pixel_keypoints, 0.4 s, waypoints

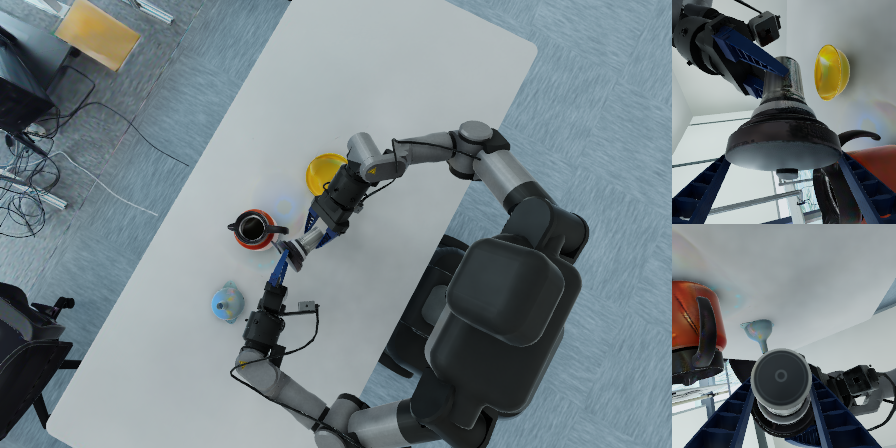R -62 39 1238, -49 69 53, 61 70 -36, 47. L -133 92 1219, 30 -90 30, -7 29 95, 96. Camera 1453, 0 -10 -99

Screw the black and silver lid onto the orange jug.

R499474500468504503486539497 L434617500451558492449545508
